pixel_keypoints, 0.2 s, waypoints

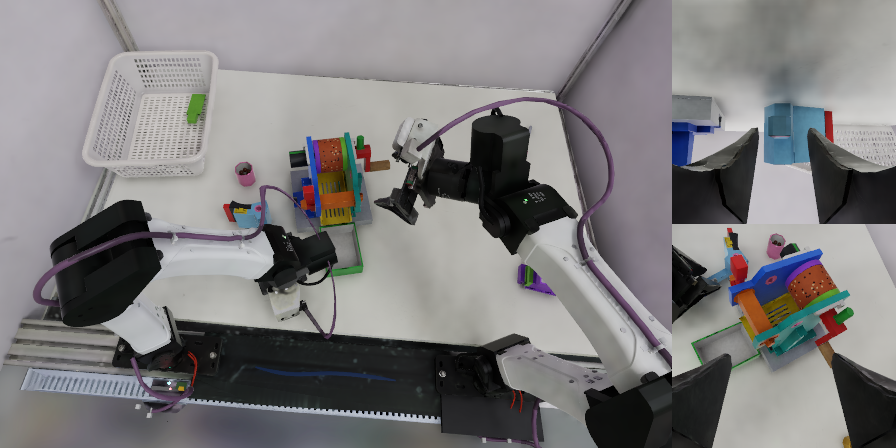R 89 -78 692, -83 -22 52, 37 -91 19, 85. L -139 43 865, -21 -2 98, -93 32 -19, 40. Camera 829, 1 -46 -89

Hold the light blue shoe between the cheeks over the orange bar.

R622450500541475499564389501 L439537504424537505448525503
